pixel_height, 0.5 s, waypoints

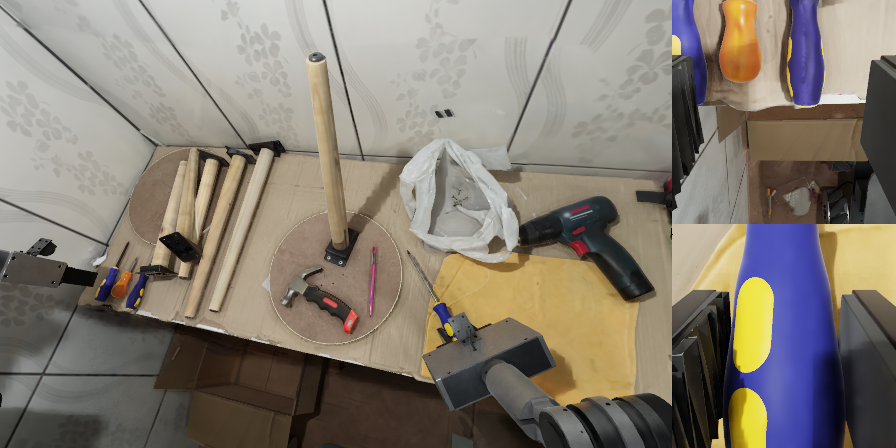R 73 630 55, -15 91 38, 93 0 37, 31. L -635 518 166, 2 100 9, 98 0 -22, 50. Camera 681, -19 90 40, 98 21 0

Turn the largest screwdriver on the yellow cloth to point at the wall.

R449359040499562500469 L077276162500500500501
